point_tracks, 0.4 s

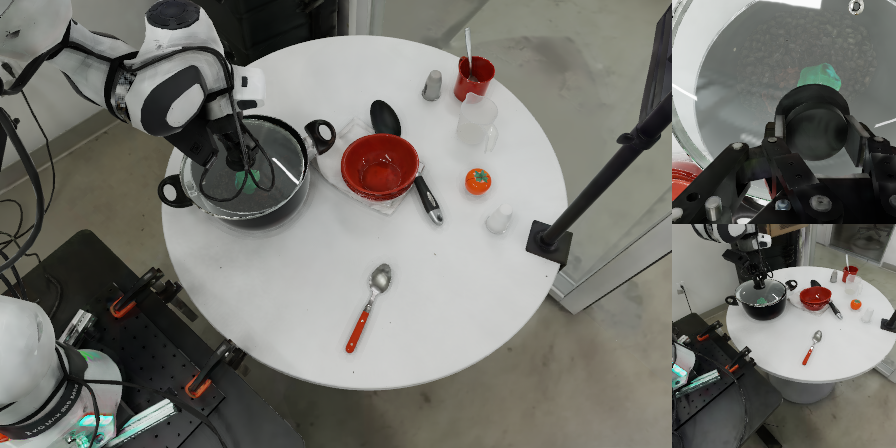R -186 -136 949, 8 41 91, -76 -56 32, 46. Camera 956, 0 -45 -89
0: (221.9, 115.1, 0.840)
1: (251.9, 162.3, 0.938)
2: (227.8, 144.6, 0.960)

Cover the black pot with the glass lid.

0: (224.0, 101.1, 0.833)
1: (247.9, 141.3, 0.941)
2: (238.2, 134.5, 0.948)
